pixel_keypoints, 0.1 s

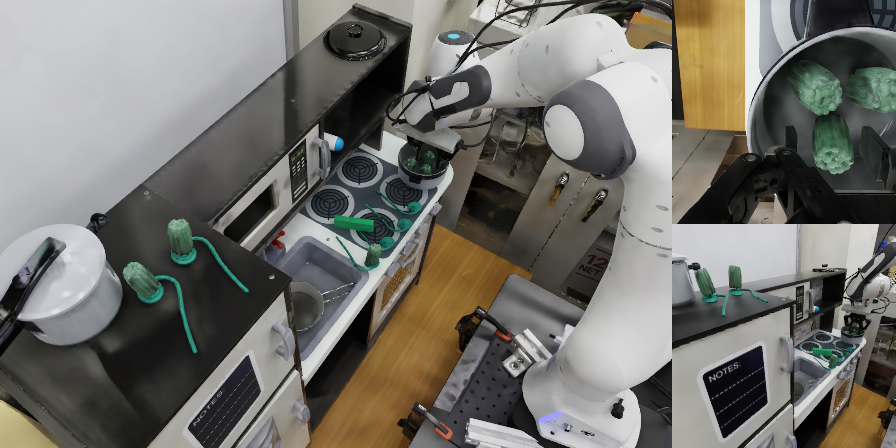R 229 -158 1256, 0 59 81, -85 -43 31, 50. Camera 964, 0 -59 -81

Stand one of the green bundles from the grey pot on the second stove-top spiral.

R599348501603410502580395500
